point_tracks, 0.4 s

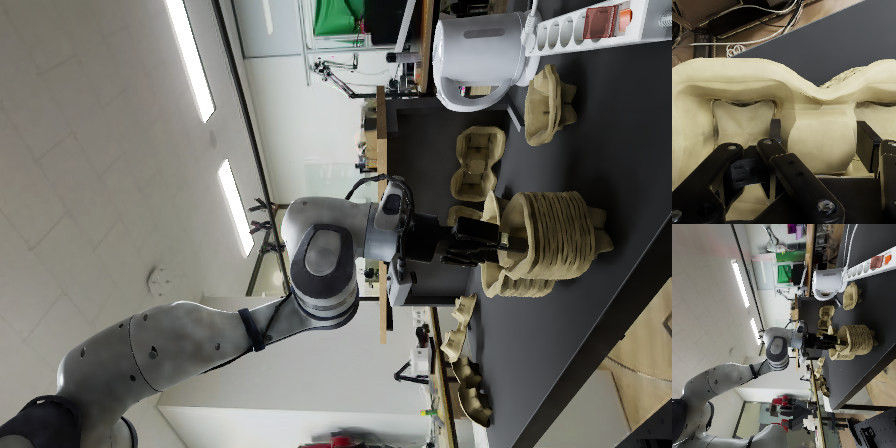R 263 41 585, 98 15 -15, 8 39 92, 57. Camera 298, -99 1 11
0: (431.1, 239.3, 0.602)
1: (521.8, 242.9, 0.549)
2: (504.5, 259.5, 0.620)

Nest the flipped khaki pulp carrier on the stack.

0: (437.5, 237.7, 0.608)
1: (531.1, 236.2, 0.542)
2: (508.7, 258.5, 0.635)
